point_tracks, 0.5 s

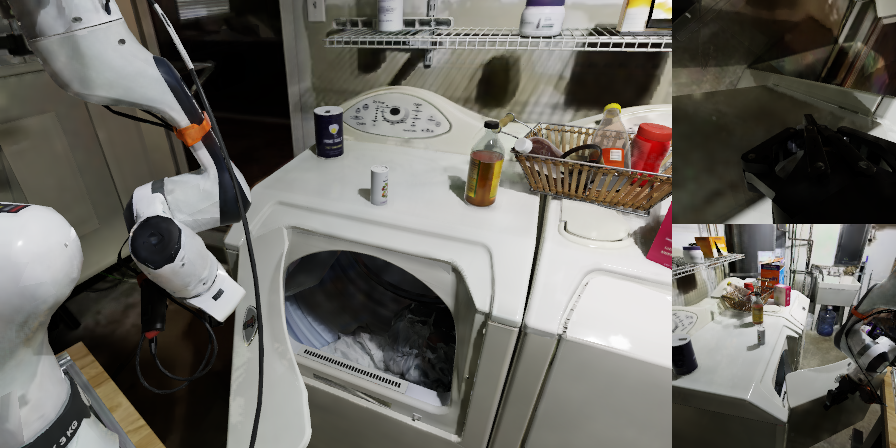R -232 165 831, 1 42 91, -17 -89 41, 0. Camera 452, -3 -85 -52
0: (207.0, 287.5, 0.722)
1: (224.6, 308.1, 0.827)
2: (224.1, 298.7, 0.835)

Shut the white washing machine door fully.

0: (237.4, 286.8, 0.720)
1: (248.1, 307.7, 0.824)
2: (246.2, 298.5, 0.832)
